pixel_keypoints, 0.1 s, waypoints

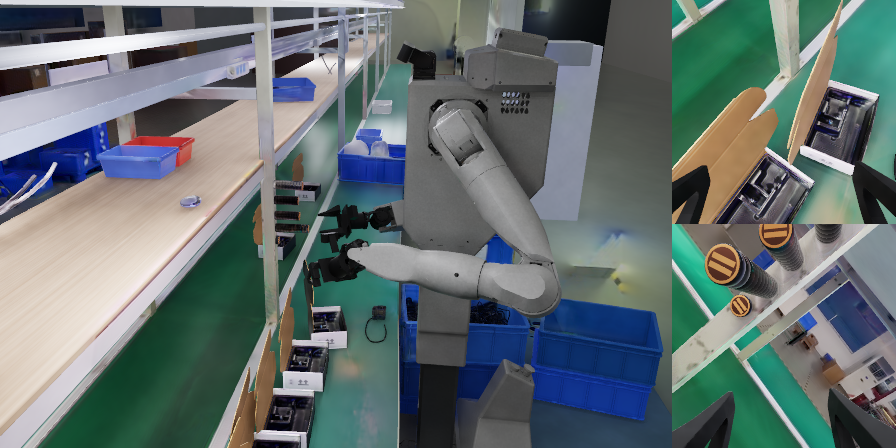R -47 -3 2021, -97 7 -25, -15 -94 31, 58. L -36 150 1687, -46 33 82, 85 -10 51, 88. Camera 1019, 0 -94 -34

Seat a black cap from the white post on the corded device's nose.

R520494498489514495486485486 L508559500512578496480581512
